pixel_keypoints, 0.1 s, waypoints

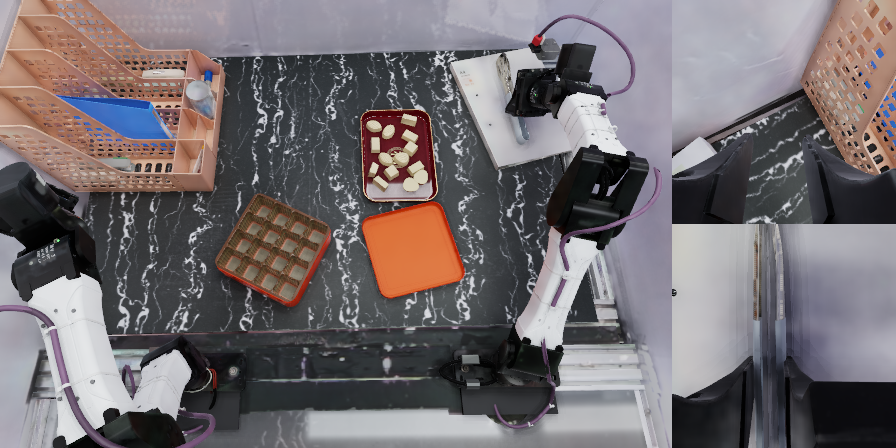R 426 -281 1014, -15 -36 92, 99 -9 12, 20. L -495 -27 701, -78 -29 55, 45 -88 17, 39. Camera 894, -1 -34 -94

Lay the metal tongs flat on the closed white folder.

R710331500674322499687320498 L234508500214450500191501499
